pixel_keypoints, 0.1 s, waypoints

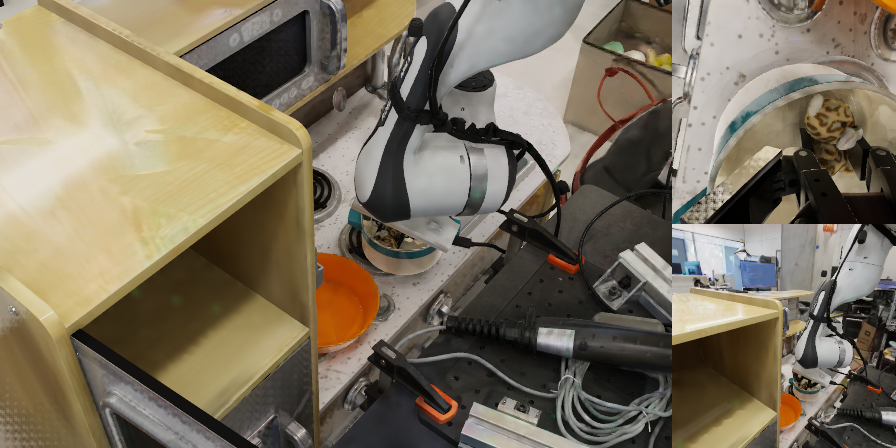R 78 17 1220, -20 55 81, -91 -42 6, 31. Camera 991, 0 -70 -71

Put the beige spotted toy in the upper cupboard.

R575444497560521498546512496
